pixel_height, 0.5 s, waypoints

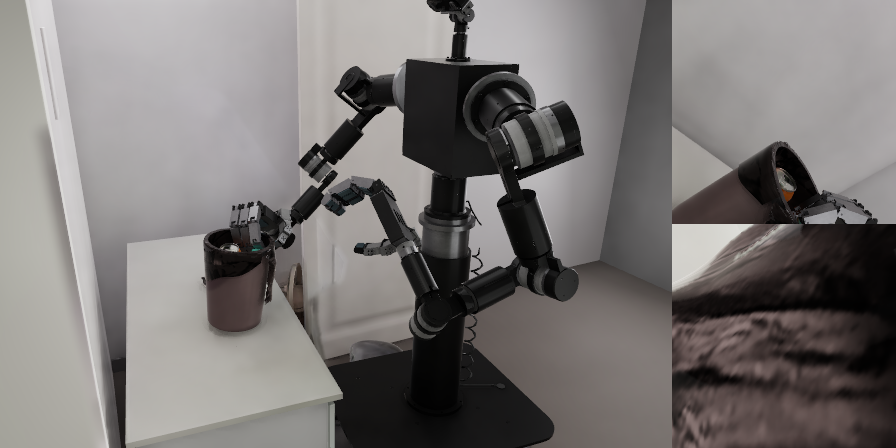R -204 620 1492, 15 70 -69, 83 29 48, 12, tips -111 -70 127, -102 -102 123, -66 -105 120, -45 -125 113. L 34 474 1232, -80 57 17, -57 -82 7, 83, tips -109 53 139, -134 143 136, -111 166 136, -86 184 128. Base. Camera 842, 0 34 94, 100 0 0

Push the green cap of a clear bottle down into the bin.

R259248224504497491499t500500500i500500500m500500500r500500500 L350233368500500500499t500501500m501499500r500500500 B500500500
